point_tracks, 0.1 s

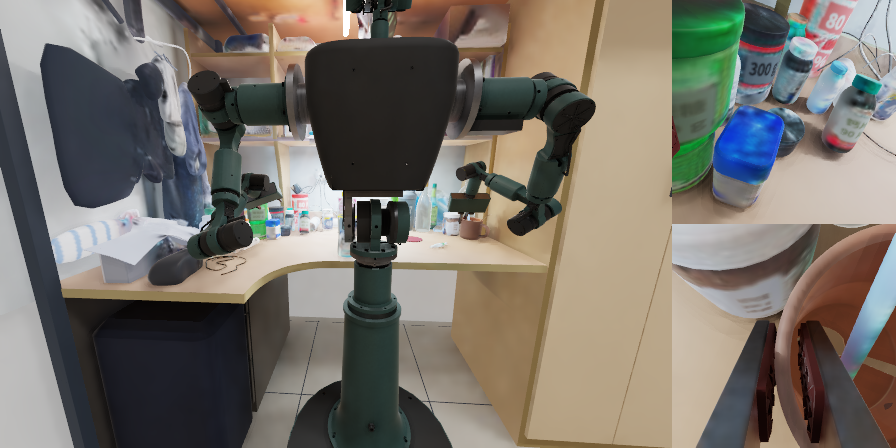R 582 -15 1169, 10 73 68, 98 3 -18, 8. L -282 -88 1076, 8 17 98, 94 -33 -2, 86. Camera 304, 0 -98 -20
0: (468.8, 200.2, 1.087)
1: (458.8, 220.7, 1.171)
2: (465.4, 220.9, 1.166)
10: (258.8, 195.4, 0.958)
11: (281.2, 199.1, 1.074)
12: (257.8, 207.3, 1.077)

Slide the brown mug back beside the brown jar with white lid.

0: (468.7, 200.2, 1.087)
1: (459.7, 220.8, 1.170)
2: (464.4, 220.9, 1.167)
10: (258.6, 195.9, 0.958)
11: (281.0, 199.6, 1.075)
12: (257.6, 207.8, 1.077)
